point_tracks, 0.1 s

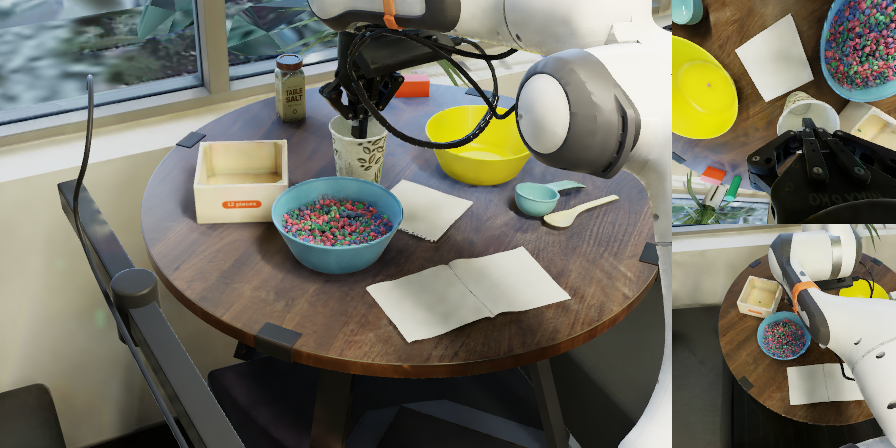R 34 -134 1383, -4 80 60, -86 28 -43, 2. Camera 759, 0 -83 -55
0: (364.4, 54.9, 1.311)
1: (366.0, 128.5, 1.388)
2: (352.9, 132.2, 1.378)

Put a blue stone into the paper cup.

0: (363.9, 68.6, 1.321)
1: (364.3, 140.1, 1.400)
2: (352.6, 143.5, 1.391)
